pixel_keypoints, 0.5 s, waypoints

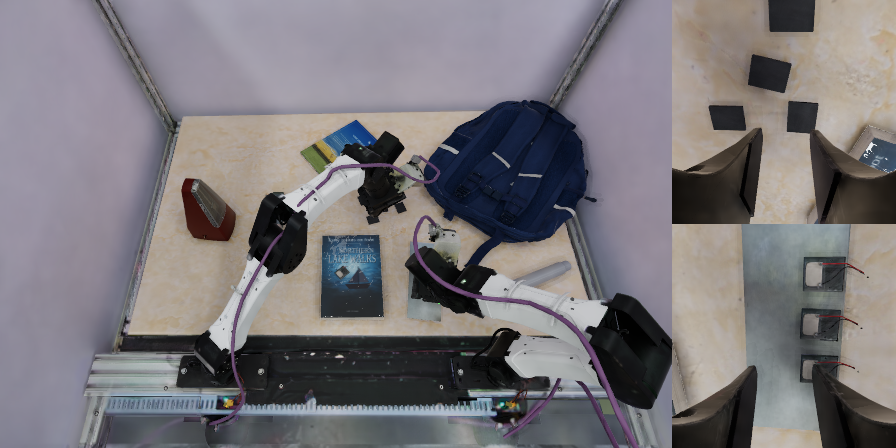R 215 148 972, 0 -10 99, 99 11 1, 39. L 102 -46 1080, 34 30 89, 33 85 -41, 36. Camera 970, -3 -49 -87

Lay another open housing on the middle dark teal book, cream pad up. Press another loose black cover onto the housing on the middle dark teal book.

R606620508585598509607602506 L528453513542498507536468513
